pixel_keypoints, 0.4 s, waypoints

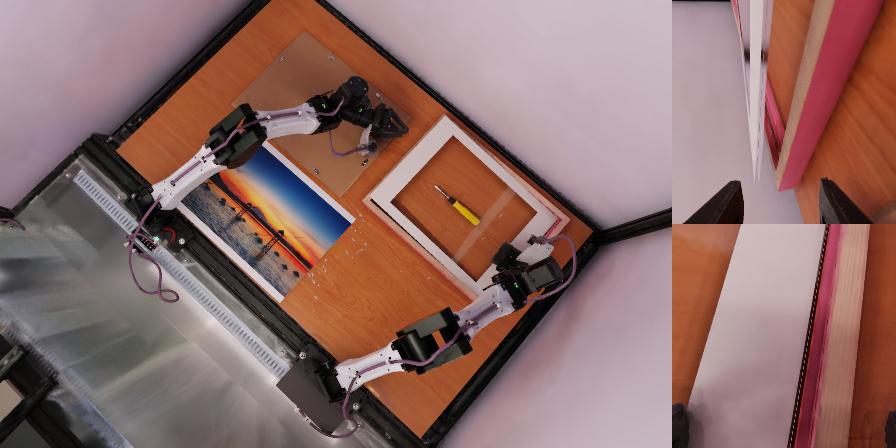R 483 85 1336, 41 -33 85, 82 53 -19, 85. L 173 -246 1384, 92 31 24, -28 10 95, 32. Camera 1357, 0 -19 -98

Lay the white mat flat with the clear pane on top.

R681578504666533505705568504 L526342498564371497572363490
